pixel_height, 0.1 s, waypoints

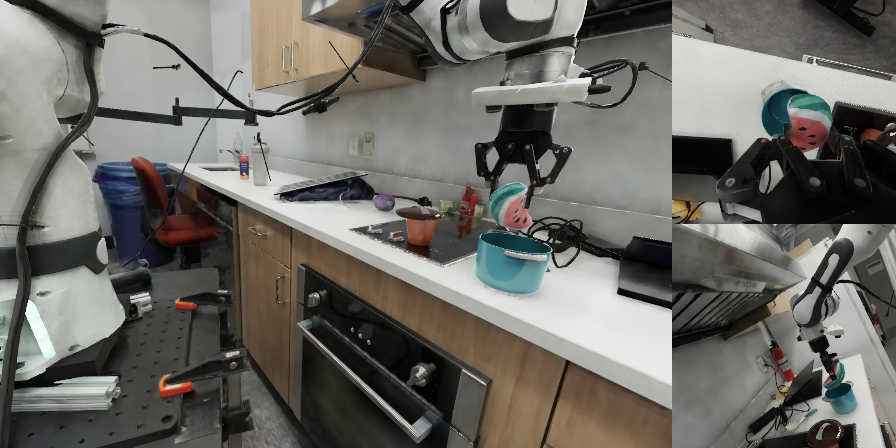R 306 82 512, 1 100 1, -76 0 65, 51. Camera 233, 1 26 96, 100 -5 0

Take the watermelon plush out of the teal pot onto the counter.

R511197156499501502460
